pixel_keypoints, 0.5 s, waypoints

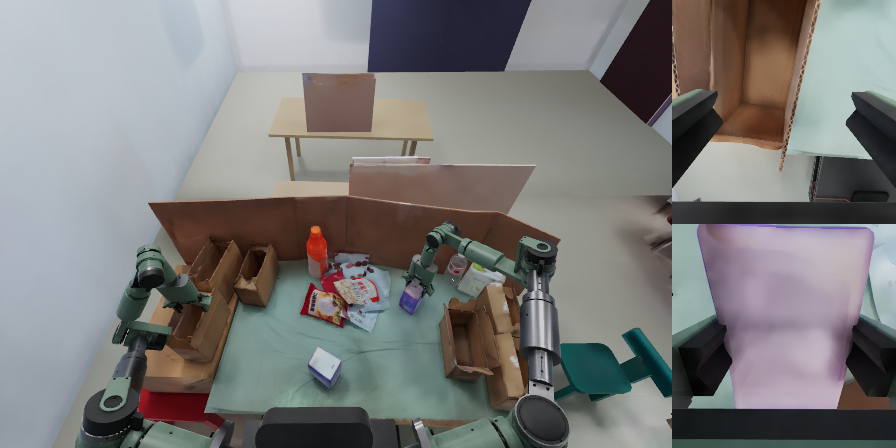R 331 275 1291, 0 67 75, -75 -49 44, 59. L -485 294 1060, 1 66 76, 100 -4 2, 75. Camera 1254, -1 -67 -75

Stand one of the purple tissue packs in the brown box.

R586572489584600497576591483 L347604500
